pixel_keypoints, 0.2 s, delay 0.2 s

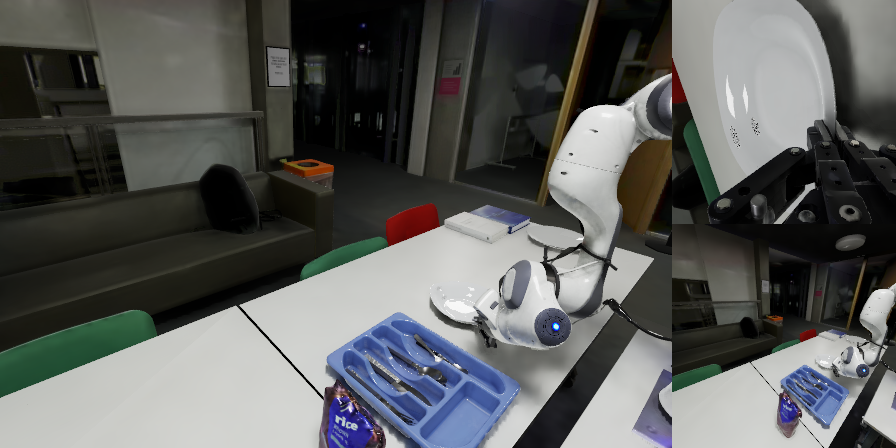R 400 278 979, -2 24 97, -2 97 -24, 5. Camera 654, 3 -92 -38

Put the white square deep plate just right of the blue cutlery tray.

R660648500640634502640659497
